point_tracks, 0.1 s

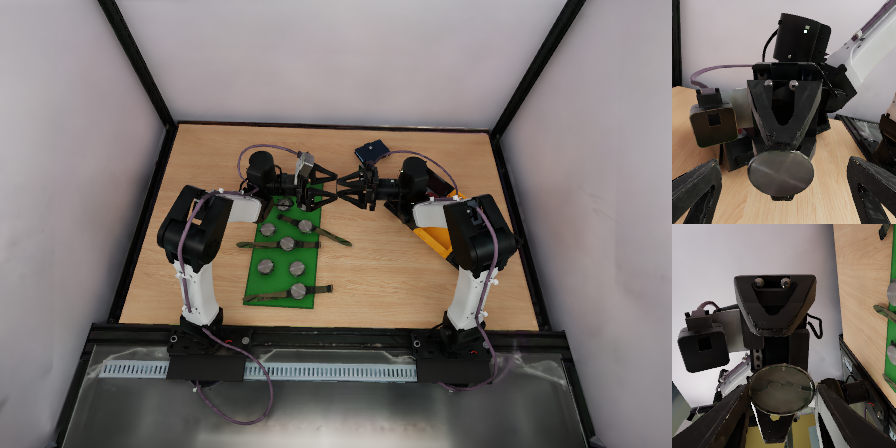R 14 -92 943, -100 -3 -1, -3 68 74, 39. L -8 -95 937, 100 3 3, 0 73 -69, 76. Camera 972, 3 -50 -87
0: (388.0, 189.4, 0.945)
1: (341.8, 179.3, 0.921)
2: (340.9, 196.5, 0.965)
10: (285.4, 185.2, 0.933)
11: (332.6, 199.5, 0.904)
12: (332.8, 174.8, 0.970)

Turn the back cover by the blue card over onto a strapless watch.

0: (388.1, 189.4, 0.945)
1: (341.8, 180.2, 0.924)
2: (341.0, 195.6, 0.963)
10: (285.4, 185.8, 0.936)
11: (332.5, 199.9, 0.907)
12: (332.5, 175.2, 0.973)
